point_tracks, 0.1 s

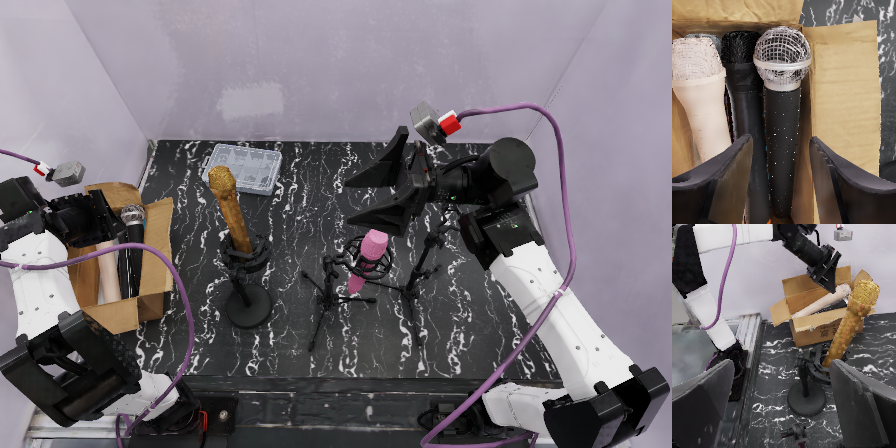R 28 -39 558, -99 -4 -10, -3 -76 64, 71. L -475 8 816, 2 -24 97, 97 -22 -7, 43. Camera 899, 1 -53 -85
0: (435.4, 200.7, 0.570)
1: (357.2, 220.7, 0.529)
2: (353.1, 175.1, 0.587)
10: (72.7, 244.7, 0.700)
11: (125.2, 224.8, 0.814)
12: (97.4, 231.2, 0.818)

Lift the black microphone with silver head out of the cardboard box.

0: (432.3, 199.7, 0.583)
1: (355.2, 217.9, 0.542)
2: (351.9, 176.0, 0.605)
10: (72.6, 244.6, 0.700)
11: (124.9, 224.7, 0.814)
12: (97.6, 231.1, 0.818)
